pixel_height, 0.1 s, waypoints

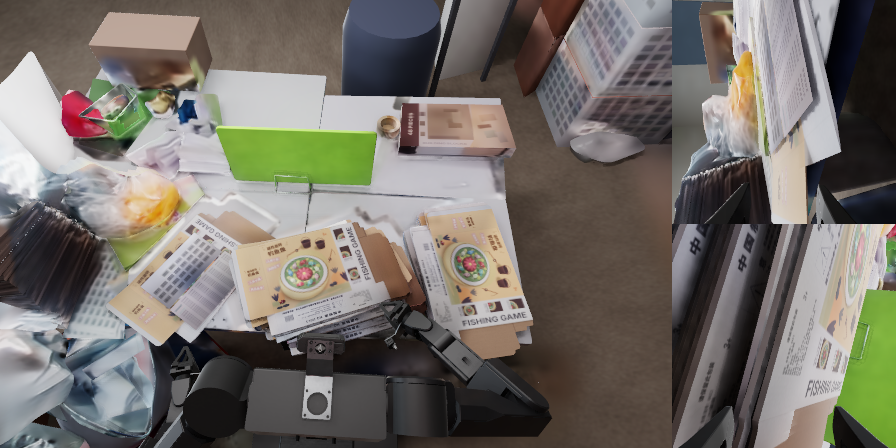R 173 1282 432, -68 48 55, -37 -88 30, 50. L -482 1357 312, -19 24 95, 5 97 -23, 33. Camera 1410, 1 86 51, 100 -1 0

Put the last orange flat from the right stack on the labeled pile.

R396310147498501497501 L187352052500500500501
